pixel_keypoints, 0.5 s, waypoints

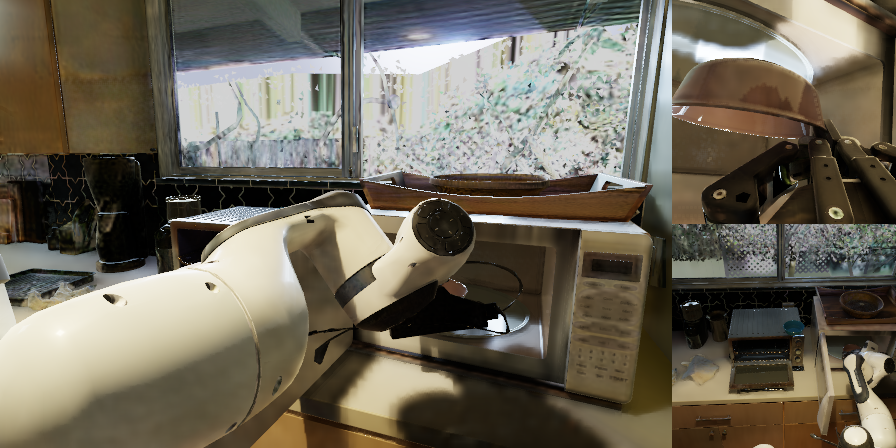R 133 120 745, 5 35 93, -99 13 1, 5. Camera 426, -1 -98 -18

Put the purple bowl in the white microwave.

R594587623589602606580604607
